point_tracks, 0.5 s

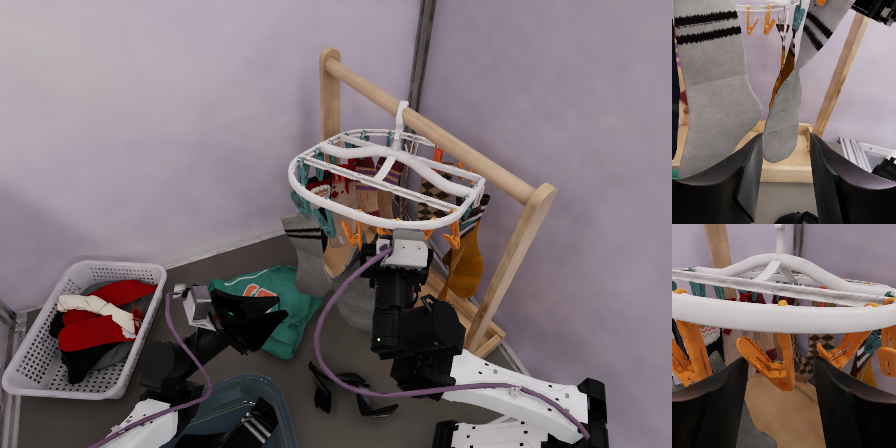R 97 26 715, 10 -86 50, 99 7 -8, 50. L -111 150 776, 78 -62 8, 45 48 -75, 36. Camera 1013, -1 -67 -74
0: (391.4, 308.6, 0.654)
1: (373.0, 237.9, 0.717)
2: (415.4, 241.0, 0.712)
10: (220.8, 349.5, 0.767)
11: (279.9, 317.0, 0.755)
12: (269.2, 297.6, 0.796)

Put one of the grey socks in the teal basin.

0: (391.5, 308.6, 0.654)
1: (372.9, 237.9, 0.717)
2: (415.5, 240.9, 0.712)
10: (233.4, 339.7, 0.776)
11: (294.7, 314.6, 0.761)
12: (284.9, 293.0, 0.801)
